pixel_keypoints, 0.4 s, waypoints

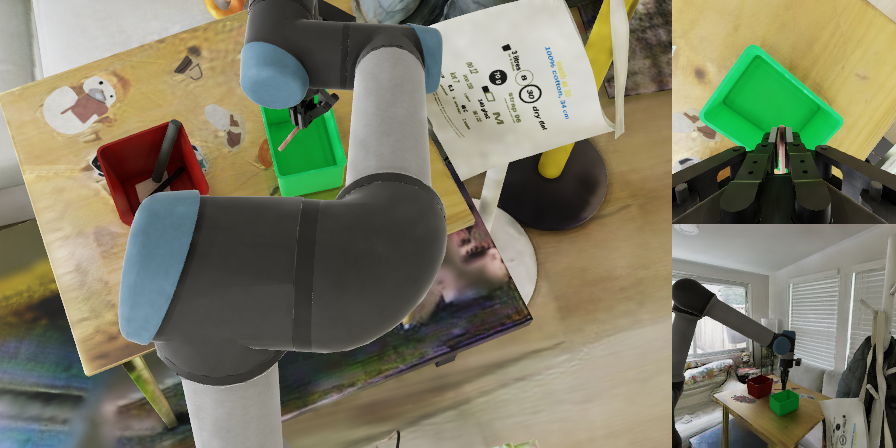R -49 -155 1267, 5 50 86, 80 50 -33, 5. Camera 1744, 0 -42 -91

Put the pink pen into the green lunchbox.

R463283533464357529475367531
